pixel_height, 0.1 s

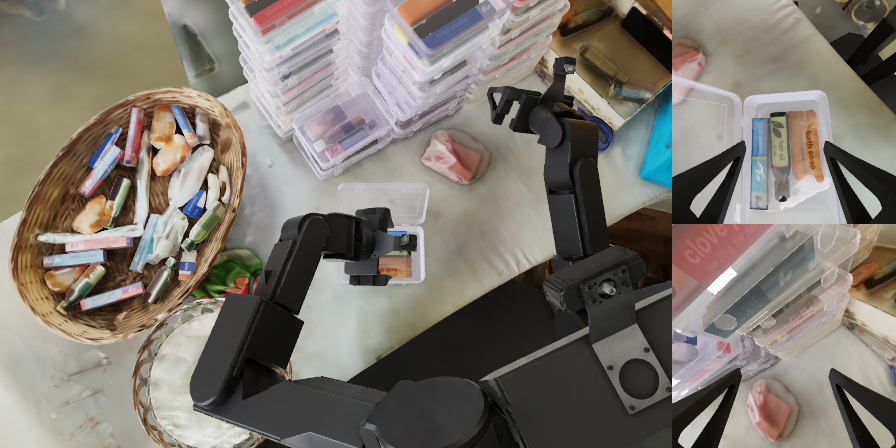R 322 1110 528, -32 63 71, 92 40 6, 99. L 92 1197 264, 54 84 5, -5 9 -99, 89. Camera 1243, 0 97 26, 100 0 0

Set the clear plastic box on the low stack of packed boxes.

R516097133 L389247082502501499499
